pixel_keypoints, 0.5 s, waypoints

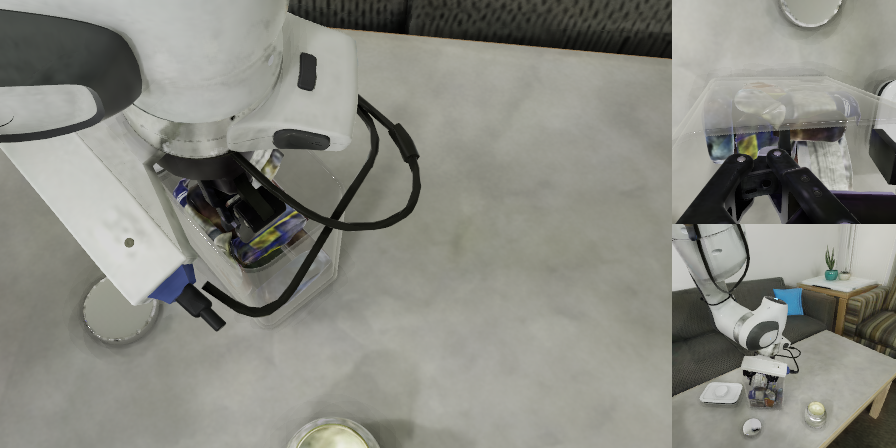R -102 -28 542, -15 29 95, -65 -75 13, 62. Camera 579, -1 -45 -89

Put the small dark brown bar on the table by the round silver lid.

R367372535410527522345412531
